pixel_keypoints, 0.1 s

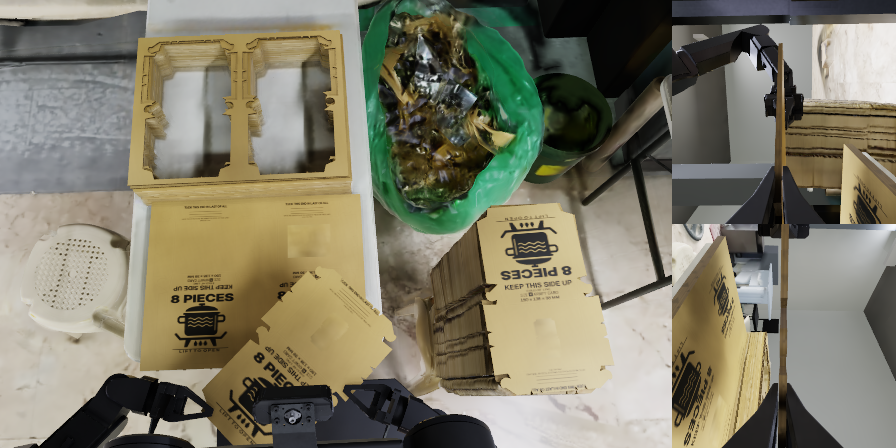R 26 321 1105, -93 -35 12, 0 -33 -95, 4. L -246 357 1092, 97 22 -8, 0 32 95, 4. Camera 1324, 0 -32 -95

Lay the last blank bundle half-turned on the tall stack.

R572784500513748497514747502 L313756500373779498371779503
